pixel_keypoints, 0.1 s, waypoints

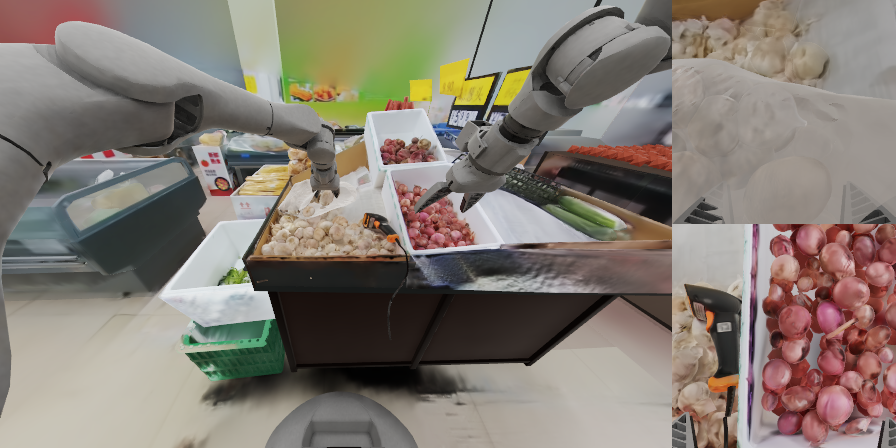R 286 -42 517, -2 45 89, 100 -1 3, 119. L -39 -123 798, -1 25 97, 100 0 1, 73. Base. Camera 474, 0 -84 -54

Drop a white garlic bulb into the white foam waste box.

R630435503579479502628477502 L489436493503456494478456493 B500500500
